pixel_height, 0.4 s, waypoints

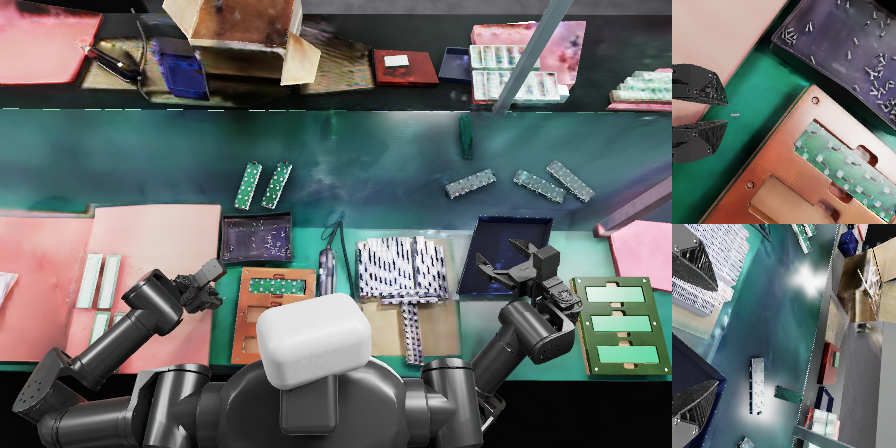R 396 1100 349, -33 56 76, 92 1 39, 92. L -364 1297 255, 21 96 16, 58 1 -82, 15. Camera 1337, -1 94 35, 100 1 0

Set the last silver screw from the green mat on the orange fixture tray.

L222299012499492500499
